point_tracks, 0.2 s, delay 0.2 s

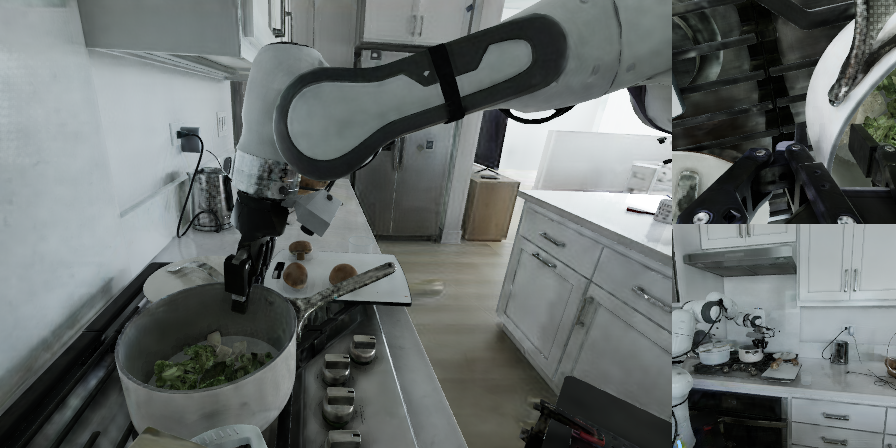R -135 112 485, -23 93 28, -13 26 -96, 34. Camera 408, 5 -93 -35
0: (258.5, 224.2, 0.451)
1: (252.5, 290.9, 0.511)
2: (238.0, 308.4, 0.459)

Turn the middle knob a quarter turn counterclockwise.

0: (258.3, 209.1, 0.442)
1: (251.8, 278.2, 0.503)
2: (237.7, 295.1, 0.451)
